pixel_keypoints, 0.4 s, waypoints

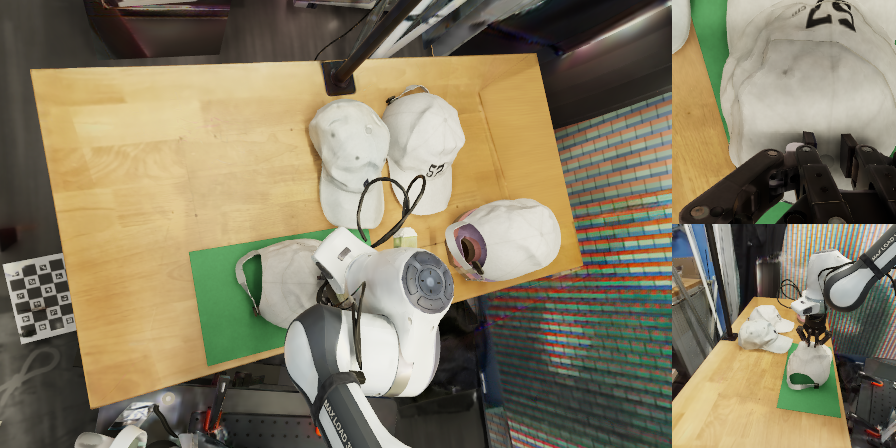R -27 110 813, -38 13 92, 0 99 -14, 17. Camera 886, 38 -12 -92

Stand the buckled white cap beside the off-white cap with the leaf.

R524594436495584444495602447
